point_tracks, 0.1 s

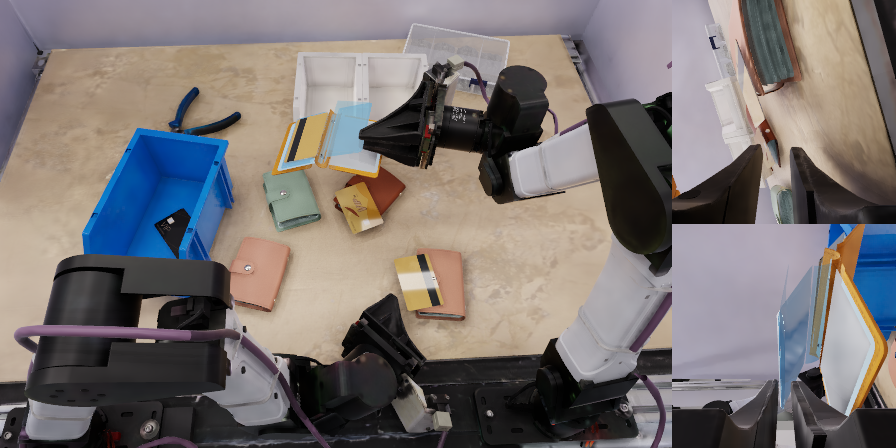R 45 -119 662, -98 -17 11, 0 54 84, 9. L 77 124 709, 62 -37 69, -28 71 65, 18. Camera 702, 0 -53 -85
0: (459.9, 148.7, 0.649)
1: (370.2, 127.4, 0.650)
2: (369.0, 142.2, 0.674)
10: (337.6, 357.2, 0.627)
11: (385.0, 318.2, 0.722)
12: (394.5, 302.2, 0.697)

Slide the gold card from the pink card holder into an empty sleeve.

0: (459.9, 148.7, 0.649)
1: (370.2, 128.4, 0.652)
2: (369.1, 141.2, 0.672)
10: (349.2, 351.9, 0.629)
11: (396.8, 312.8, 0.721)
12: (406.0, 296.7, 0.696)
